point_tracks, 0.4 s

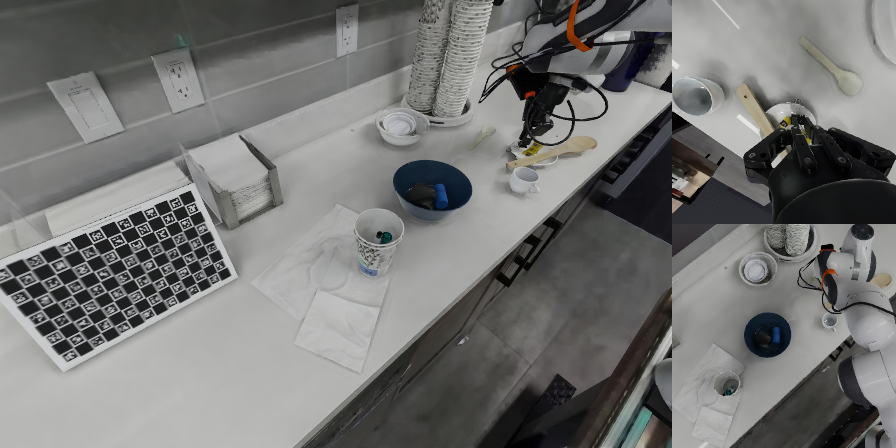R 521 -236 919, -1 66 75, 7 -75 66, 17. Camera 567, 0 -67 -74
0: (547.0, 96.6, 0.829)
1: (527.9, 141.9, 0.907)
2: (523.8, 134.0, 0.932)

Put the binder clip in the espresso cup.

0: (553.1, 88.5, 0.811)
1: (532.9, 134.0, 0.893)
2: (530.6, 129.9, 0.906)
